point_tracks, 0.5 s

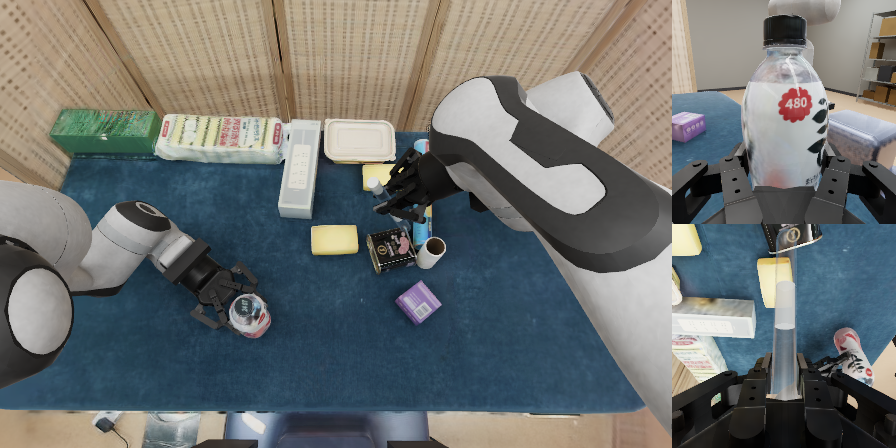R 84 -42 639, -60 29 75, -4 92 -39, 20. L -167 178 716, 79 59 -15, -60 71 -36, 55. Camera 850, 2 -39 -92
0: (440.3, 173.2, 0.549)
1: (384.1, 190.0, 0.647)
2: (384.3, 210.5, 0.631)
10: (204.5, 277.5, 0.733)
11: (236.6, 331.1, 0.702)
12: (263.0, 300.3, 0.729)

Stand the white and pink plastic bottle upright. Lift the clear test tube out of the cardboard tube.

0: (440.2, 170.5, 0.553)
1: (385.3, 195.1, 0.646)
2: (386.0, 205.4, 0.638)
10: (207.7, 271.0, 0.745)
11: (247.6, 312.3, 0.713)
12: (259.0, 297.7, 0.725)
